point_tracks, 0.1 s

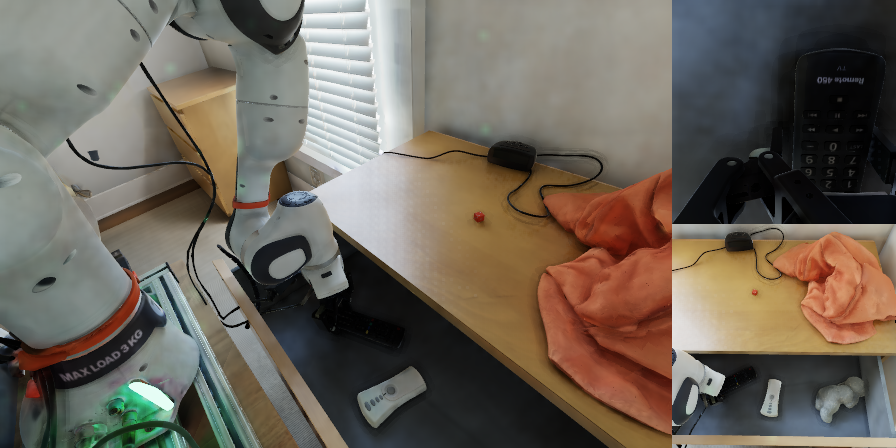R 14 227 778, 24 80 56, 46 -60 66, 63. Camera 432, -16 -77 -61
0: (329.2, 284.8, 0.711)
1: (333.6, 334.3, 0.750)
2: (349.4, 306.6, 0.805)

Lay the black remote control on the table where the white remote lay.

0: (329.7, 284.8, 0.710)
1: (338.5, 326.6, 0.764)
2: (346.5, 312.8, 0.791)
